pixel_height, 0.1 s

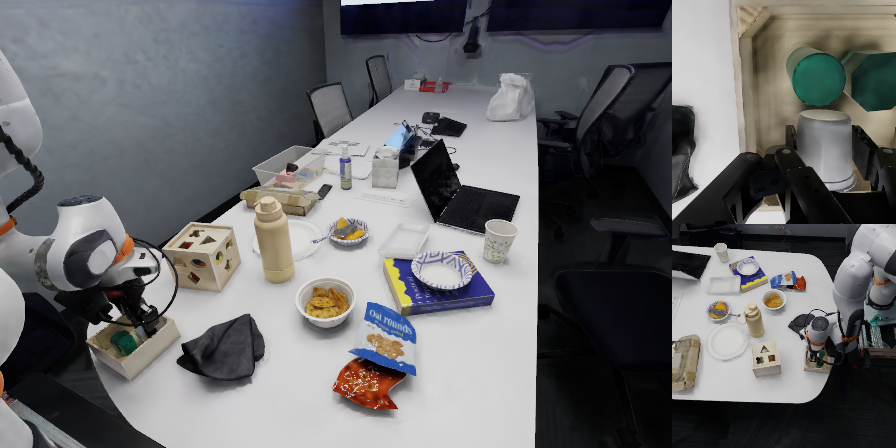R -478 604 526, -1 100 -1, -87 0 49, 42. Camera 649, -2 53 85, 100 4 0

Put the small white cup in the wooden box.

R147331038501498500460
